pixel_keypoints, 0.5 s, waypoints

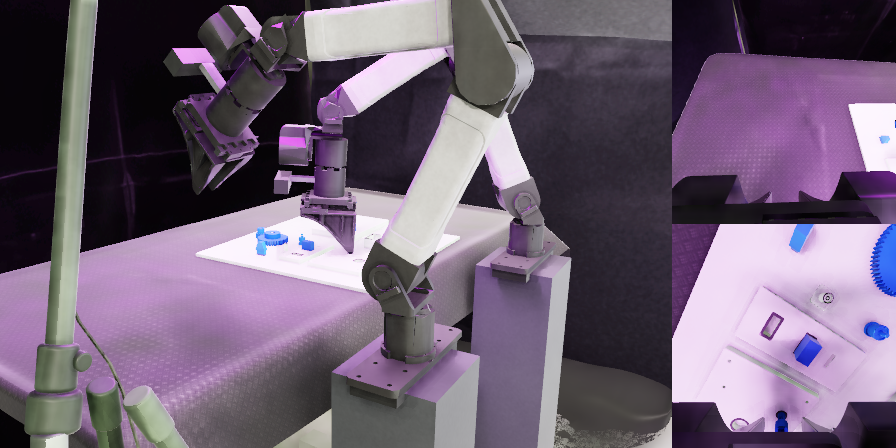R 26 35 1239, -5 97 25, 0 -26 97, 38. L -182 -55 935, -63 54 56, 53 -23 82, 28. Camera 382, 0 -97 -25

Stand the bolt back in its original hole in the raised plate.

R520425498513521512514517483 L420363500383437498361446502
